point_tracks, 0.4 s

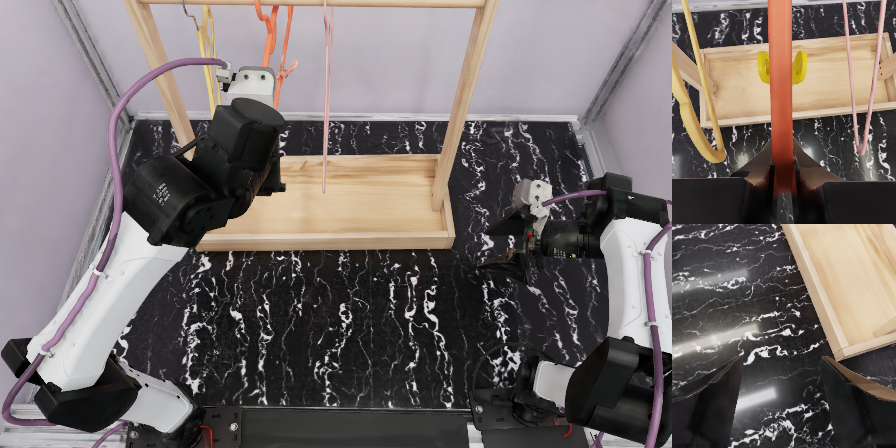R 254 38 846, -88 -3 48, 29 -83 47, 64. L -100 -89 726, 10 -47 88, 100 6 -8, 8. Camera 960, -1 -53 -85
0: (568.1, 250.9, 0.788)
1: (485.2, 268.9, 0.826)
2: (492.6, 225.8, 0.865)
10: (244.7, 196.7, 0.621)
11: (275.6, 161.8, 0.725)
12: (256.4, 160.9, 0.727)

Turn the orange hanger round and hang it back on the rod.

0: (568.1, 250.9, 0.788)
1: (485.2, 269.2, 0.826)
2: (492.6, 225.6, 0.866)
10: (254.7, 182.3, 0.637)
11: (277.5, 151.6, 0.744)
12: (263.9, 151.2, 0.744)
